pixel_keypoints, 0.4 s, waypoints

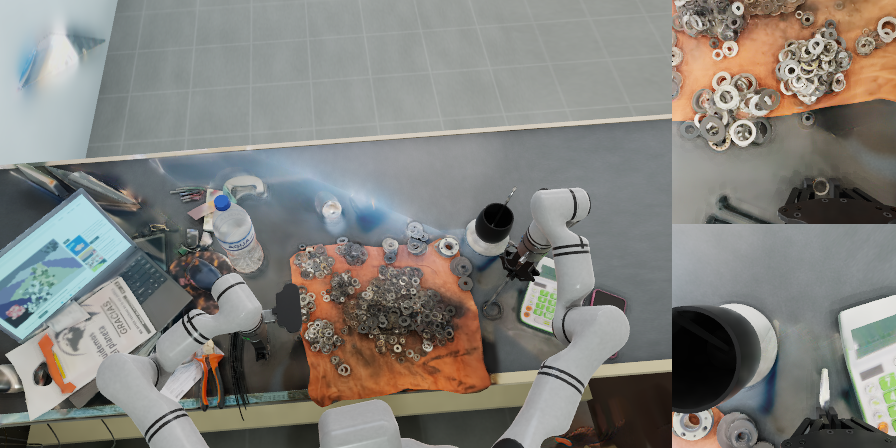R 411 119 1150, 3 47 88, 73 59 -34, 6. L -163 280 1126, 2 47 88, 12 88 -47, 23. Camera 1128, -2 -47 -88

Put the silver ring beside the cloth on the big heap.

R691544500671573499679580501 L421662501430693504429674499
